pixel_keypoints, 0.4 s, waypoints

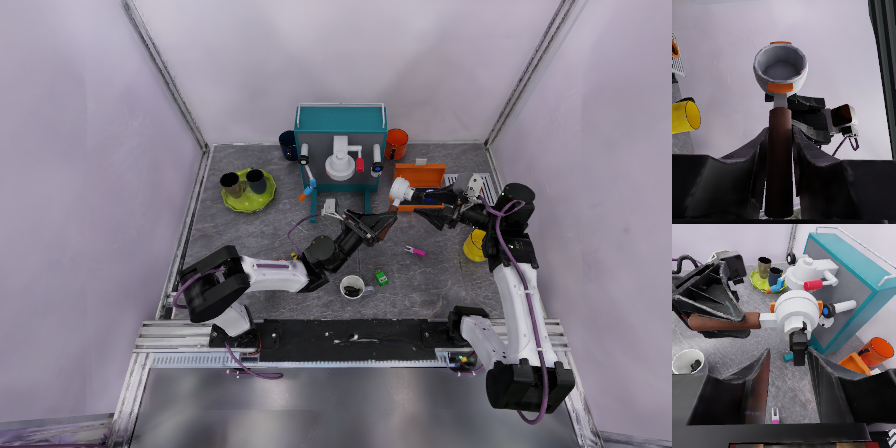R 210 -51 757, -88 -37 30, 44 -87 23, 40. L 132 -19 766, 67 -73 12, -18 -32 -93, 22. Camera 951, -1 -50 -87

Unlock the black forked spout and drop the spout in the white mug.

R633490503580475505589449502 L521543500553487512554491486
